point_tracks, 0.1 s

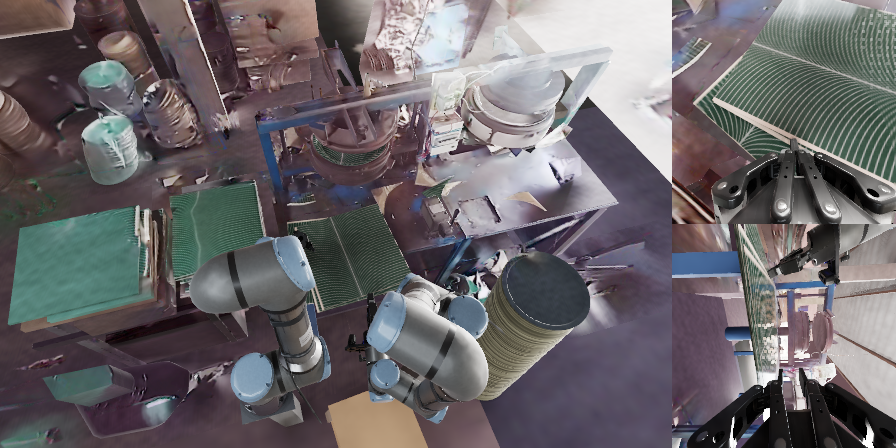R 119 257 1276, -6 -84 53, 0 -54 -84, 28. L -120 149 1393, 29 25 92, 69 61 -38, 1. Camera 1261, 0 -53 -85
0: (374.4, 333.1, 1.212)
1: (369.8, 300.9, 1.296)
2: (370.9, 295.8, 1.256)
10: (291.3, 258.4, 1.283)
11: (305.9, 265.3, 1.389)
12: (302.3, 261.8, 1.397)

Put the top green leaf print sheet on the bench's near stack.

0: (374.5, 333.5, 1.232)
1: (370.0, 301.7, 1.316)
2: (371.0, 296.8, 1.276)
10: (291.3, 258.4, 1.283)
11: (305.9, 265.3, 1.390)
12: (302.4, 261.8, 1.397)
